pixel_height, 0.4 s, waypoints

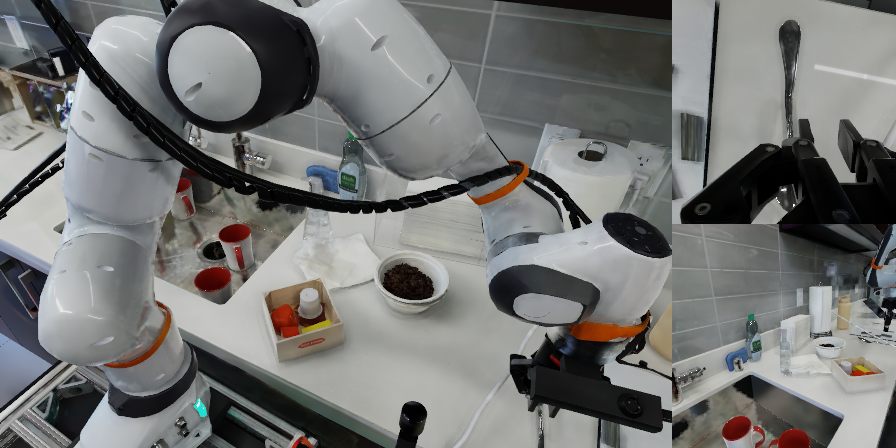R 314 636 351, 1 100 0, -95 1 31, 26. Camera 733, 0 63 78, 100 0 0

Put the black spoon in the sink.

R555409095500498502501
